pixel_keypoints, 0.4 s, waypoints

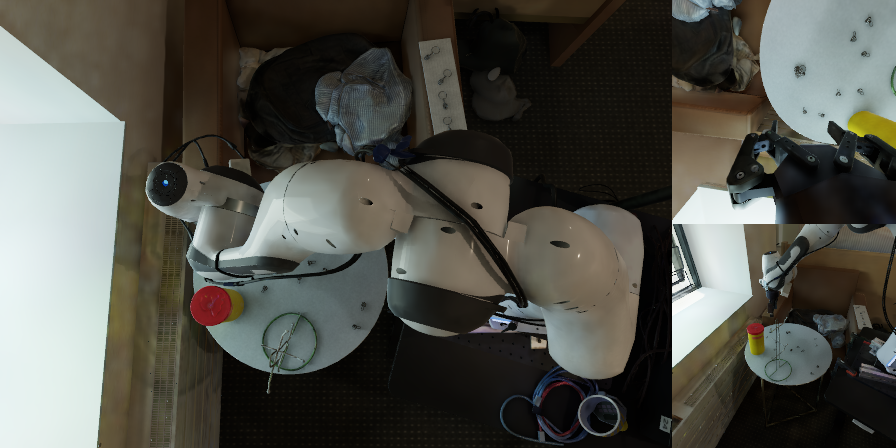R -259 -21 973, 0 11 99, 16 98 -11, 88. Camera 1011, 0 -15 -99

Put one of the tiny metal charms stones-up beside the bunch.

R376502573386482566393544562
